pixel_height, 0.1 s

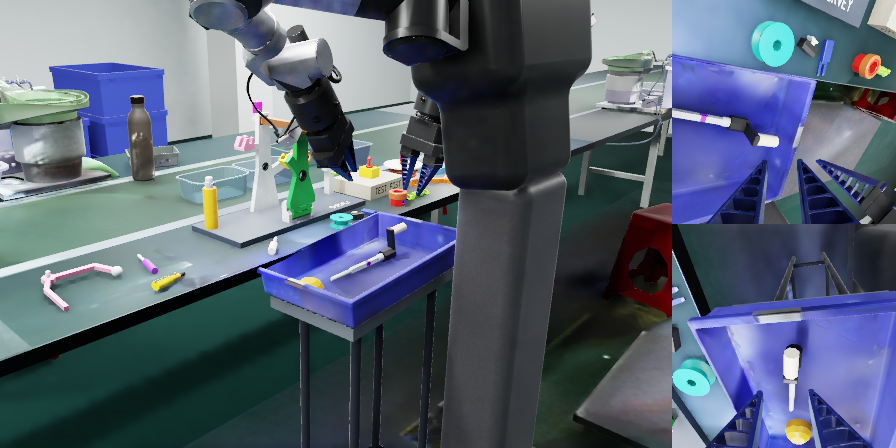R 165 367 1284, -19 98 -1, 63 12 -76, 35. L 33 324 1247, 34 82 46, 32 -56 77, 25. Camera 473, 0 33 94, 100 -1 0

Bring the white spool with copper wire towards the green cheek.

R412189106500500500501 L351173148500500500501
